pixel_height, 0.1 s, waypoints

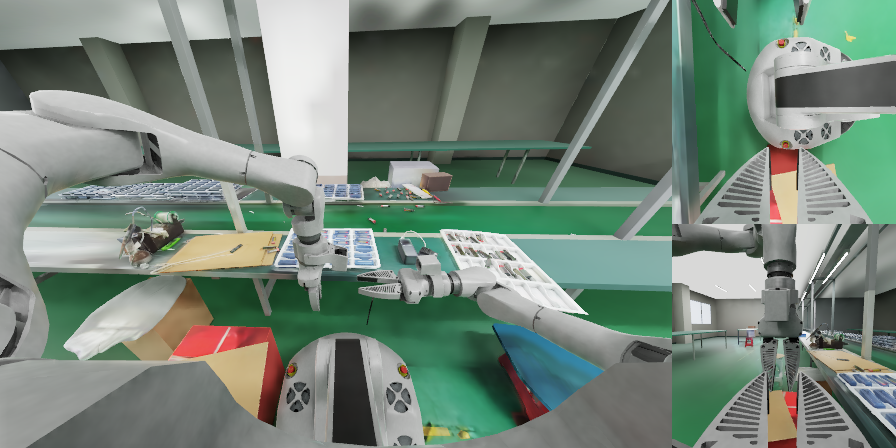R 70 433 389, -100 0 1, 1 0 100, 38. L -70 501 384, 0 100 0, -4 0 -100, 35. Base. Camera 577, -1 50 86, 100 2 0

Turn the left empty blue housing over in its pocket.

R363284143500500500501 L317301075500500500501 B515501500
